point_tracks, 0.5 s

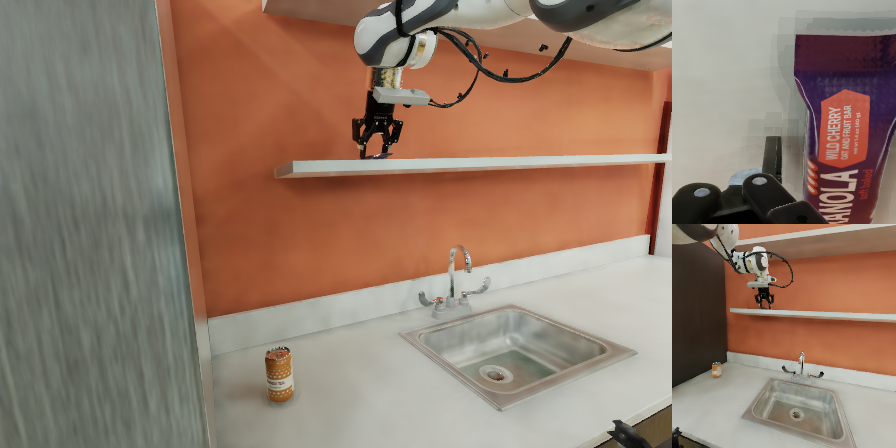R 102 -186 890, -8 90 43, -92 9 -37, 63. Camera 590, -4 -99 -15
0: (379.5, 109.9, 0.839)
1: (386.5, 155.7, 0.905)
2: (359.9, 156.2, 0.874)

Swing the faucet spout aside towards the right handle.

0: (412.3, 86.1, 0.760)
1: (418.8, 137.9, 0.832)
2: (386.1, 137.7, 0.796)
